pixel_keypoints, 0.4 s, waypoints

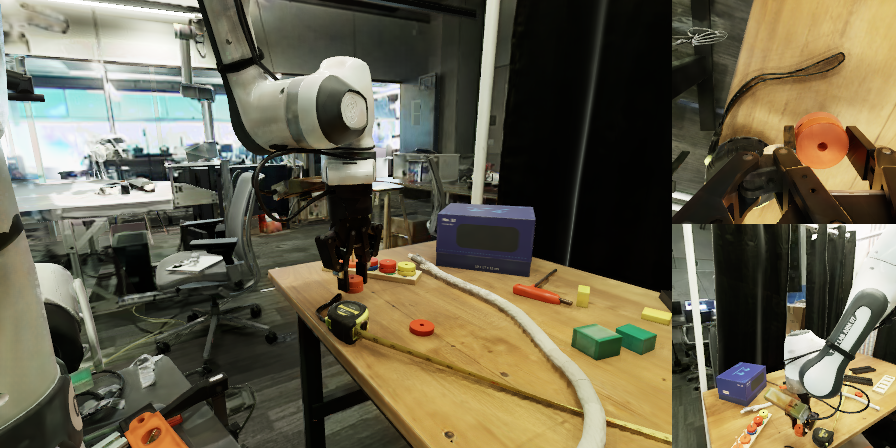R 27 96 604, 3 98 21, 71 -17 68, 36. Camera 276, -2 -98 -21

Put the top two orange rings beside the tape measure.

R516500516514604537522599496
